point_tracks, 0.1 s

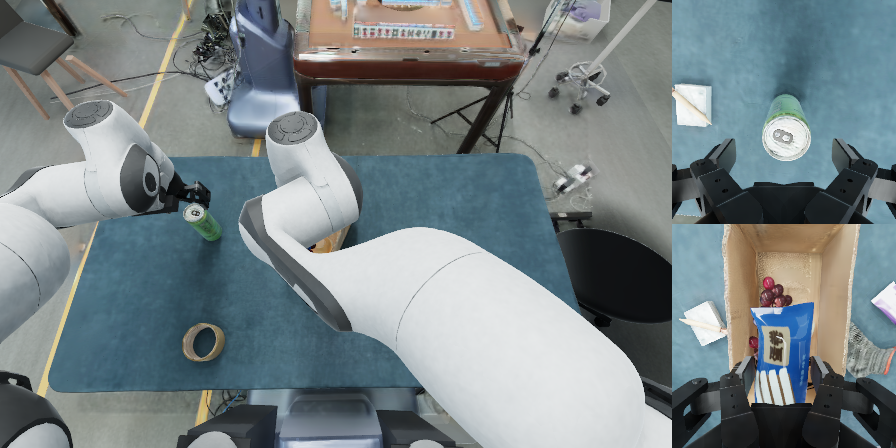R -65 -5 712, -2 39 92, 92 36 -13, 50. L -372 -41 754, 0 38 92, -99 11 -5, 85. Camera 862, 0 -40 -91
0: (304.5, 198.1, 0.601)
1: (295.1, 216.6, 0.716)
2: (322.2, 227.2, 0.707)
10: (161.9, 183.3, 0.643)
11: (165.8, 210.0, 0.751)
12: (208.5, 205.5, 0.757)

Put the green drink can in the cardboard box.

0: (304.6, 197.7, 0.596)
1: (295.9, 217.2, 0.711)
2: (323.2, 227.8, 0.700)
10: (165.3, 184.3, 0.664)
11: (168.9, 211.4, 0.771)
12: (210.4, 206.6, 0.776)
